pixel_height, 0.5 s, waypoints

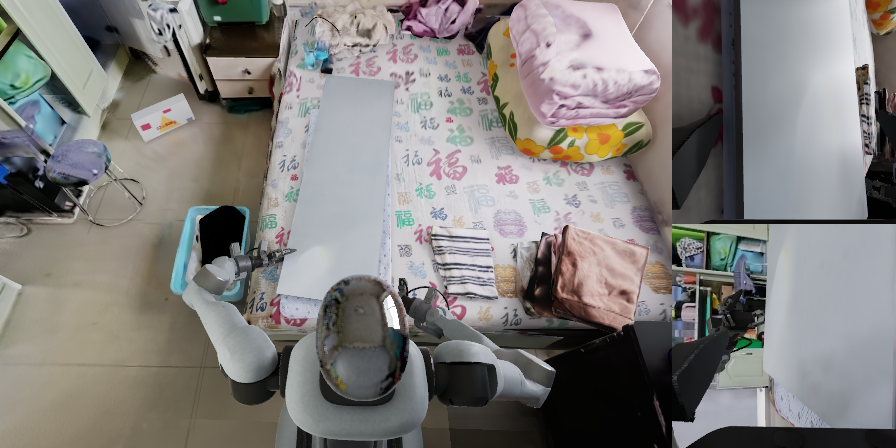R 114 1378 507, -78 29 55, 32 95 -4, 98. L -201 1408 655, 83 39 40, 45 -89 -7, 98. Camera 1620, -1 87 49, 100 1 0

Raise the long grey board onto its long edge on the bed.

R365287242500499500499 L292254212500502499500
